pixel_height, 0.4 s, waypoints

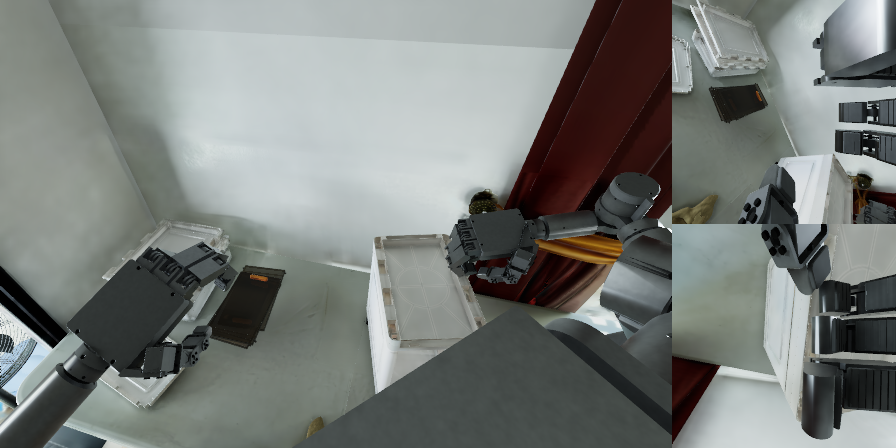R 312 563 479, -1 100 -3, 87 -1 -50, 0, tips -63 -84 120, -58 -90 113, -31 -92 92, -6 -90 63. L -204 431 301, 22 89 40, 15 -43 89, 60, tips -58 77 133, -67 142 127, -47 171 130, -11 105 32. Base. Head -30 41. Camera 931, 0 66 76, 100 0 0

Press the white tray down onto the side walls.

R474273368500502501500t500500500i500500500r500500500 L207304500500499501502t500501500i501498500m501498500r500500500 B500500500
